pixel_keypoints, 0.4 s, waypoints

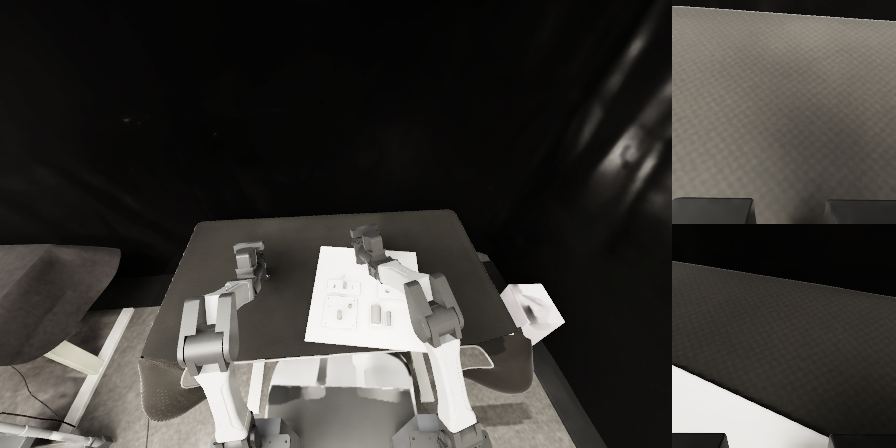R 88 117 1049, -27 -25 93, 95 -24 21, 13. L -281 181 1000, -12 -18 98, 99 -13 10, 7. Camera 865, -2 -70 -72

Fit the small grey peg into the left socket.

R534558492516544492528539495 L419589492427569492423570493
